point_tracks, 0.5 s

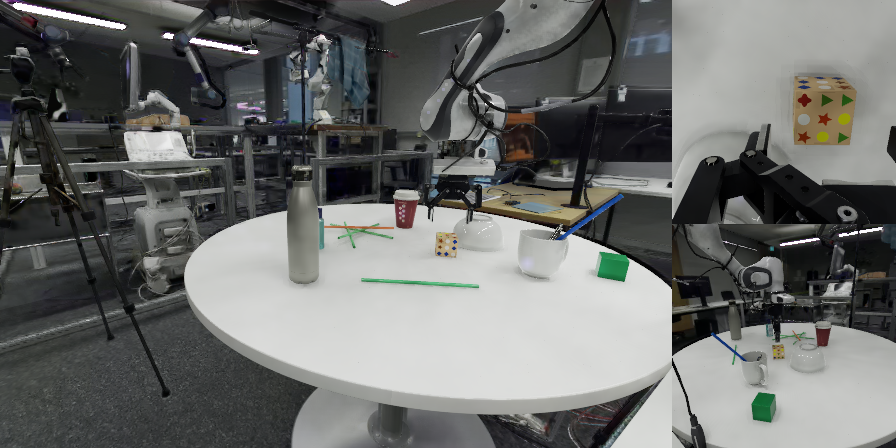R 305 -4 874, 1 96 27, -97 -6 23, 87. Camera 312, 1 -97 -26
0: (453.3, 177.8, 0.841)
1: (470.5, 223.5, 0.862)
2: (428.7, 221.4, 0.886)

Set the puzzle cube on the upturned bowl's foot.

0: (450.6, 200.3, 0.861)
1: (463.9, 244.5, 0.883)
2: (429.1, 241.9, 0.903)
